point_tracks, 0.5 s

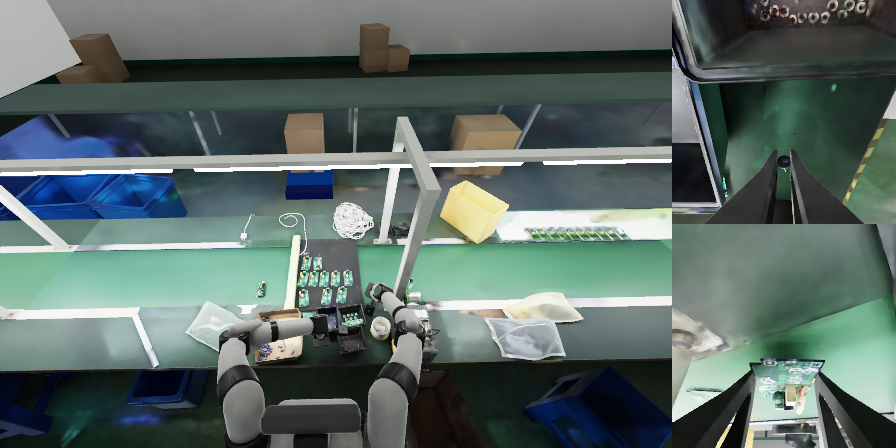R 209 348 1323, 22 33 92, -88 -33 33, 45. L -60 508 1153, 2 71 71, 13 70 -70, 9. Camera 1213, -1 -70 -71
0: (376.2, 292.0, 1.213)
1: (384.5, 297.1, 1.312)
2: (372.2, 291.7, 1.334)
10: (320.3, 329.9, 1.068)
11: (322.4, 345.3, 1.143)
12: (321.7, 338.4, 1.163)

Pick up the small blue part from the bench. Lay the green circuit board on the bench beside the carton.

0: (369.4, 289.2, 1.146)
1: (379.1, 295.3, 1.243)
2: (368.0, 288.9, 1.266)
10: (308.3, 315.5, 1.056)
11: (311.3, 331.0, 1.134)
12: (310.9, 325.8, 1.149)
